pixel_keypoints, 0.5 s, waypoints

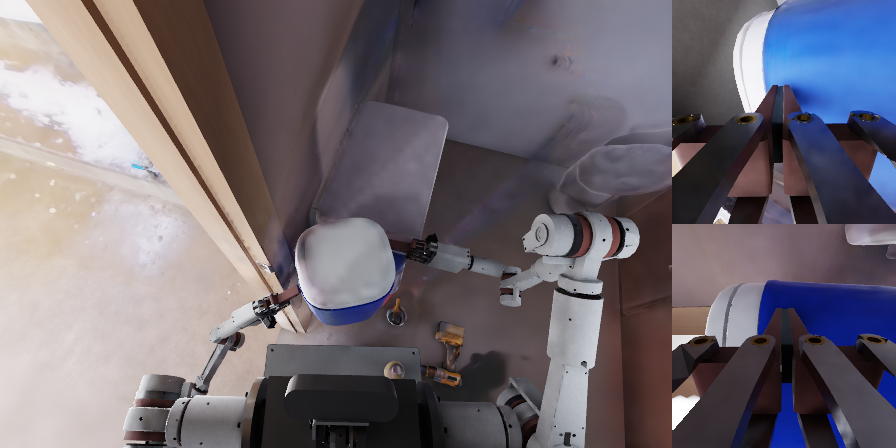R 141 52 892, -97 -23 2, -9 47 88, 0. L -100 164 844, 76 -48 -44, 57 15 81, 0. Camera 1716, -2 -46 -89

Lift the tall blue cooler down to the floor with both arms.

R595555525552538526550541526 L426632520462606533458605533
